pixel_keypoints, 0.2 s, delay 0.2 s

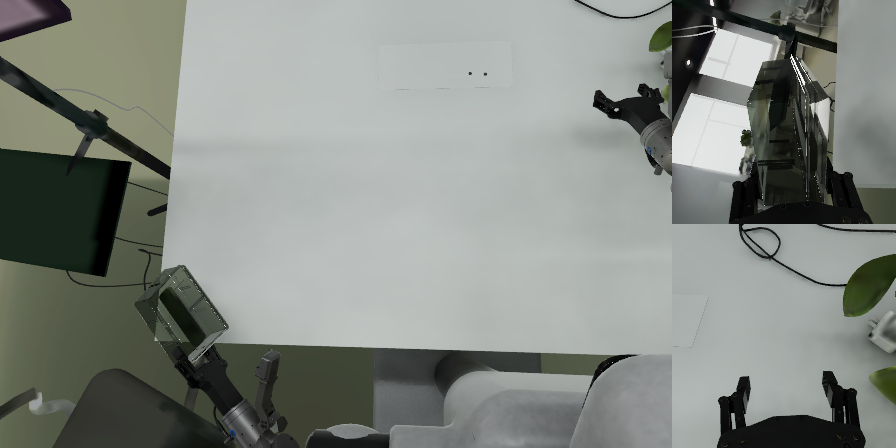R 539 -248 894, -1 -67 74, 99 -12 -10, 72. L -276 235 892, -65 -72 23, 37 -3 93, 57. Camera 991, -11 -20 -97

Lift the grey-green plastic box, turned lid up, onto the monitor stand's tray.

L389739471355658447340672493
